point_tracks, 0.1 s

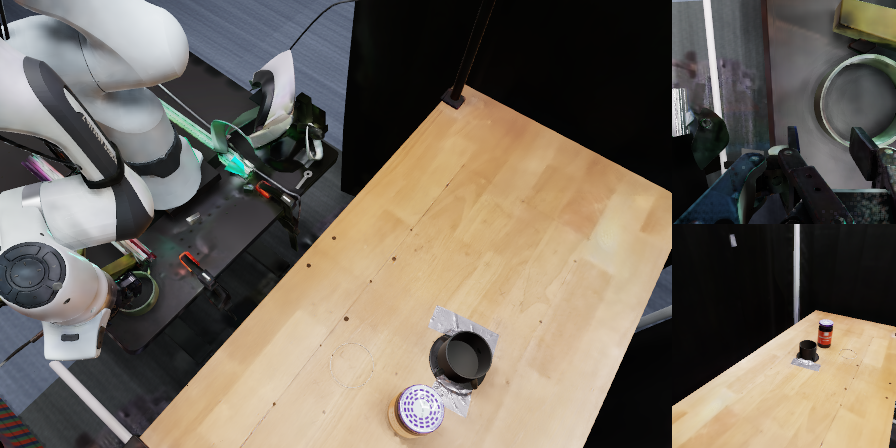R -399 159 780, -20 31 93, 67 -65 36, 43. Camera 807, 1 -47 -88
0: (94.7, 302.3, 0.668)
1: (100.7, 324.4, 0.768)
2: (130.2, 299.4, 0.791)

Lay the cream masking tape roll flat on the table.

0: (92.4, 301.6, 0.670)
1: (99.0, 323.7, 0.770)
2: (128.5, 298.7, 0.793)
